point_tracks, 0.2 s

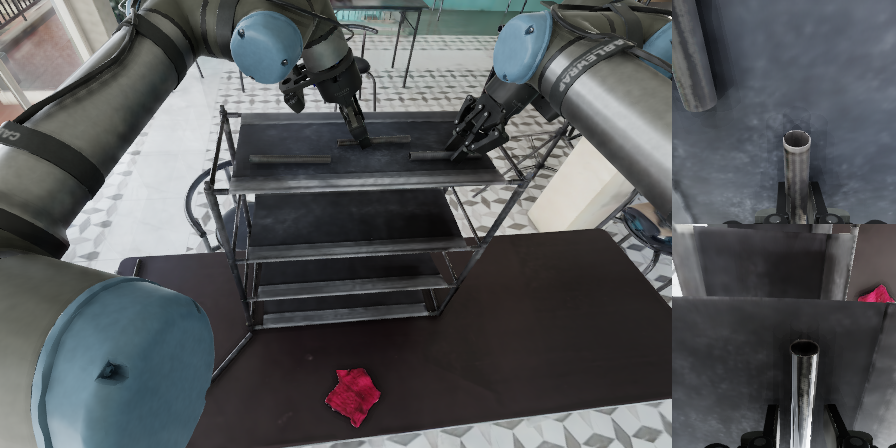R 234 -143 654, -47 62 63, 13 75 -65, 32. L 55 -168 662, 38 57 73, -13 -75 65, 14. Camera 945, 6 -66 -75
0: (503.0, 99.1, 0.579)
1: (450.4, 143.5, 0.671)
2: (460.1, 159.8, 0.637)
10: (341.4, 87.5, 0.574)
11: (362.3, 134.7, 0.673)
12: (365.5, 144.8, 0.650)

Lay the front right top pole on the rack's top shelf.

0: (504.8, 96.4, 0.575)
1: (451.8, 141.5, 0.667)
2: (461.4, 157.5, 0.634)
10: (341.4, 87.5, 0.574)
11: (363.0, 136.7, 0.668)
12: (364.9, 142.7, 0.655)
